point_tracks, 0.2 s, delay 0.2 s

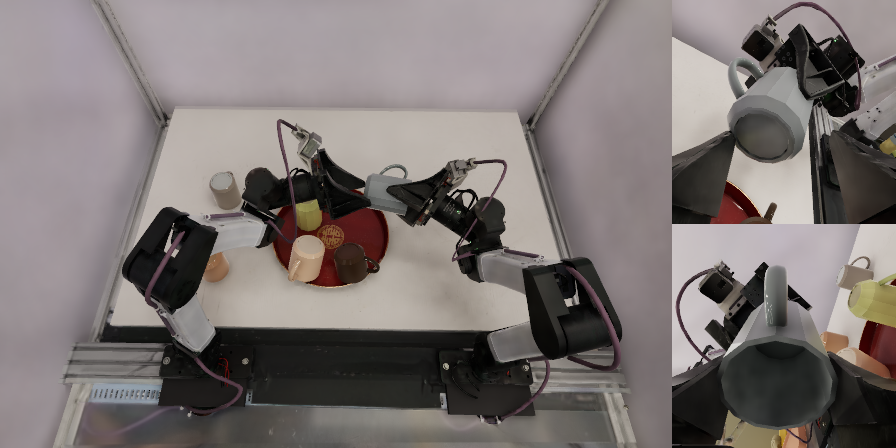R 120 -60 848, -81 -56 18, 3 28 96, 75. L 53 -69 833, 97 -22 -7, 6 50 -87, 85. Camera 939, 0 -50 -86
0: (442.0, 227.3, 0.826)
1: (395.6, 187.0, 0.802)
2: (390.7, 202.6, 0.894)
10: (305.2, 203.7, 0.841)
11: (364.5, 201.9, 0.787)
12: (358.8, 180.1, 0.878)

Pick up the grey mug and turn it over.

0: (439.5, 230.5, 0.825)
1: (390.3, 195.6, 0.809)
2: (386.5, 206.6, 0.876)
10: (298.2, 208.5, 0.842)
11: (356.2, 211.9, 0.785)
12: (354.3, 188.4, 0.877)
